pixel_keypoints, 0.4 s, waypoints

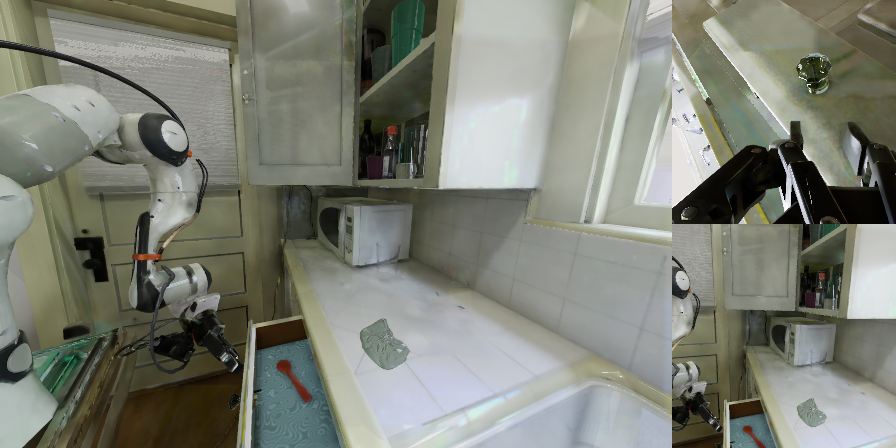R -257 363 541, 78 43 -46, 7 67 74, 36. Camera 353, 1 -98 -19

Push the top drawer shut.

R422654559445695561449704564
